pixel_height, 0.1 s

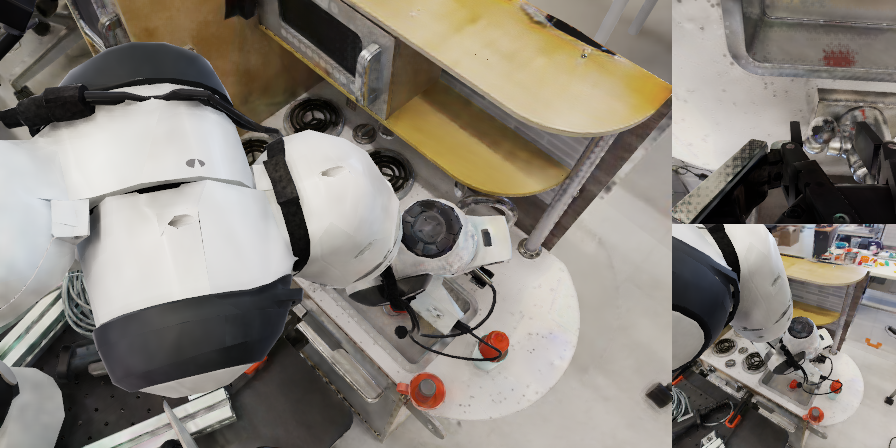R 209 827 402, 29 91 31, -74 1 67, 43. Camera 897, 0 87 50, 100 0 0

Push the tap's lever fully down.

R460254108500504501501
